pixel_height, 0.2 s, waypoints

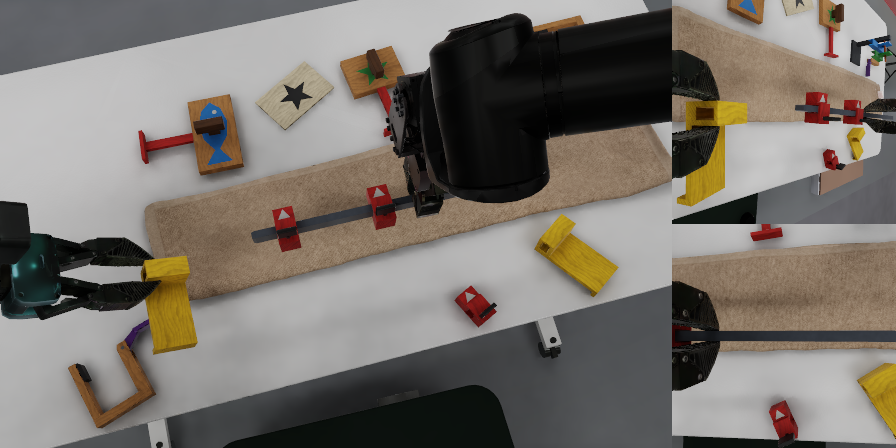R 103 721 297, 0 100 0, 23 0 -97, 10. L -232 735 201, 74 65 20, 29 -4 -96, 24. Camera 856, 0 94 34, 100 0 0

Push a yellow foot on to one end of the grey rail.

R416198135500499500490 L183255127510503471476
